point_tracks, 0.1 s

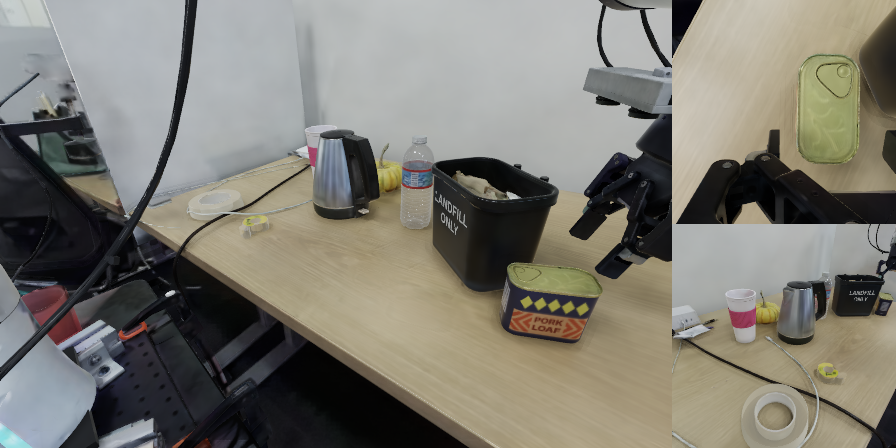R 296 32 384, -30 79 53, 25 -48 84, 76. Camera 356, -6 -88 -47
0: (679.5, 158.8, 0.320)
1: (610.2, 277.0, 0.343)
2: (576.0, 231.1, 0.425)

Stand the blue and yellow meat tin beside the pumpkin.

0: (678.8, 165.6, 0.327)
1: (612.5, 281.5, 0.350)
2: (580.4, 236.5, 0.431)
